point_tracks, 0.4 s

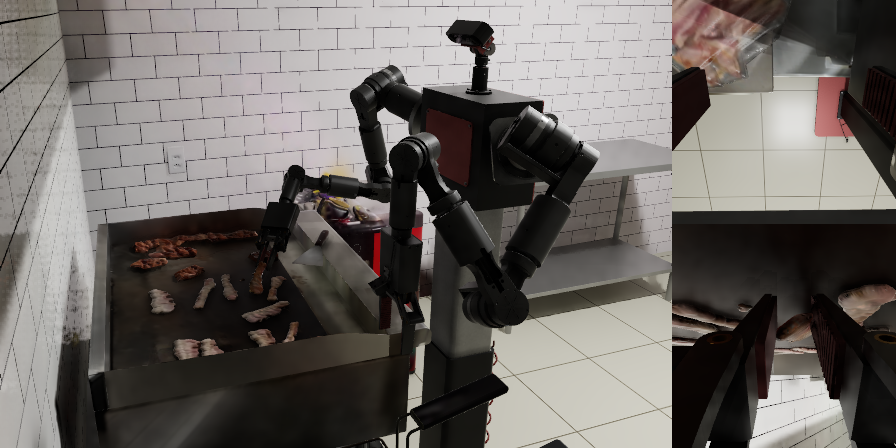R -208 117 1802, -22 78 -58, 96 8 -26, 21. L 113 224 1198, -2 94 34, -35 -33 88, 86. Camera 756, 0 -94 -34
0: (275.6, 231.9, 1.871)
1: (257.3, 264.1, 1.807)
2: (270.6, 265.4, 1.796)
10: (398.3, 284.1, 1.156)
11: (383.4, 327.9, 1.244)
12: (407.5, 355.0, 1.151)

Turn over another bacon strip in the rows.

0: (275.5, 232.0, 1.872)
1: (254.4, 264.0, 1.811)
2: (273.4, 266.2, 1.796)
10: (398.9, 284.7, 1.158)
11: (383.9, 328.2, 1.246)
12: (408.0, 355.4, 1.154)
